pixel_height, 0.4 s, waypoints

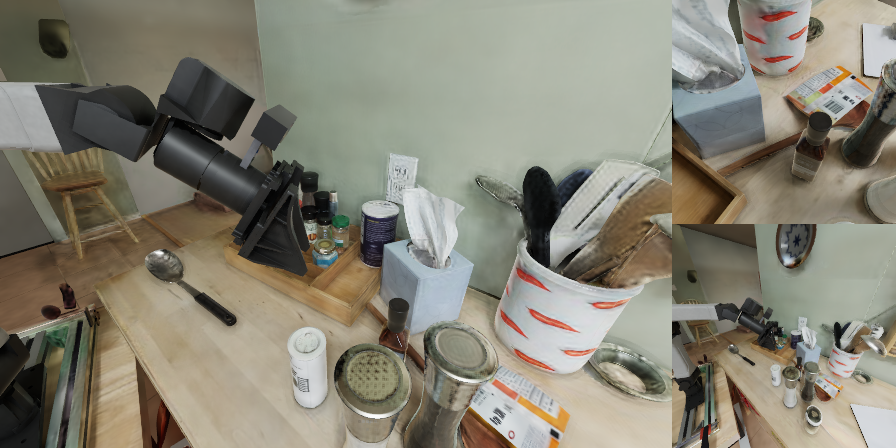R -51 216 303, 81 59 1, 3 -2 -100, 53. Camera 414, 0 48 88, 100 1 0

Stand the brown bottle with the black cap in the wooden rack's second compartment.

R328275188501517497501
